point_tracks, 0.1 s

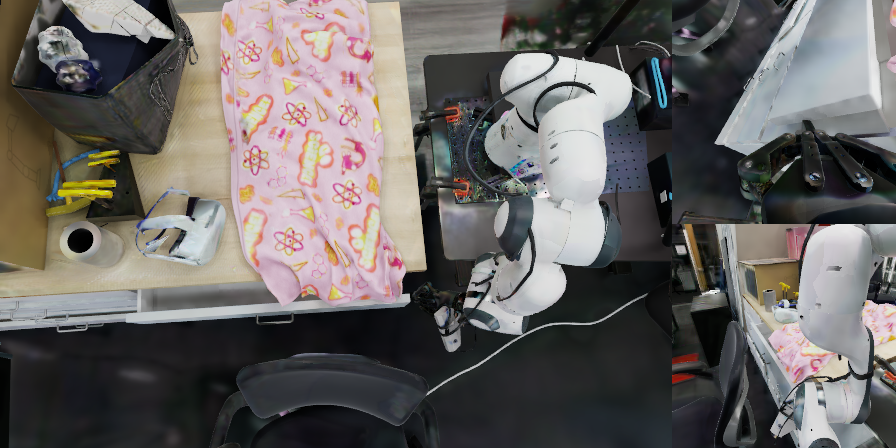R 213 207 1573, -75 -8 66, -33 -81 -48, 0. Camera 1621, 0 -22 -97
0: (446.1, 302.9, 1.494)
1: (410.5, 298.1, 1.578)
2: (408.6, 293.0, 1.568)

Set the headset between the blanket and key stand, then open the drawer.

0: (447.3, 310.1, 1.490)
1: (410.9, 306.4, 1.572)
2: (408.9, 301.3, 1.562)
